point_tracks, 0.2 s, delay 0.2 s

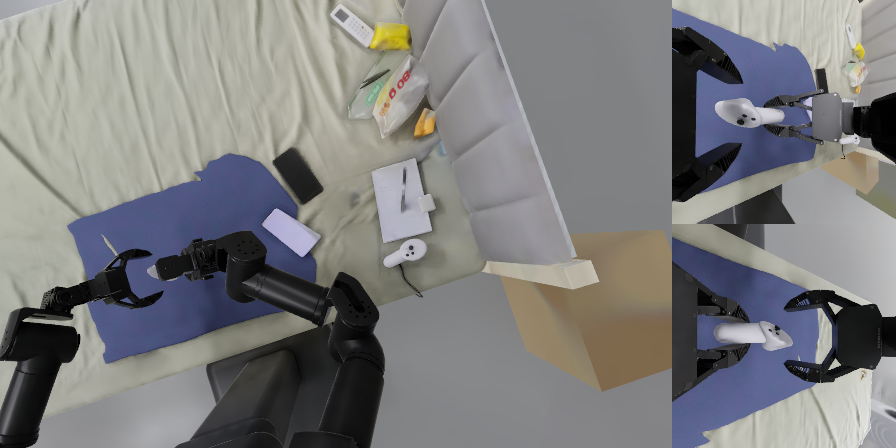R -394 112 1073, -60 24 77, -31 -95 5, 35. L -458 126 1051, 60 -16 79, 31 95 -4, 94. Camera 1195, 0 -5 -100
0: (204.1, 258.4, 0.981)
1: (191.6, 275.9, 1.072)
2: (185.6, 256.2, 1.075)
10: (113.6, 285.1, 0.957)
11: (167.3, 293.3, 1.049)
12: (154.7, 251.5, 1.054)

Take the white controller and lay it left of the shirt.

0: (204.1, 258.4, 0.981)
1: (189.7, 269.6, 1.073)
2: (187.5, 262.5, 1.074)
10: (127.4, 281.6, 0.984)
11: (178.6, 289.9, 1.076)
12: (166.2, 249.2, 1.081)
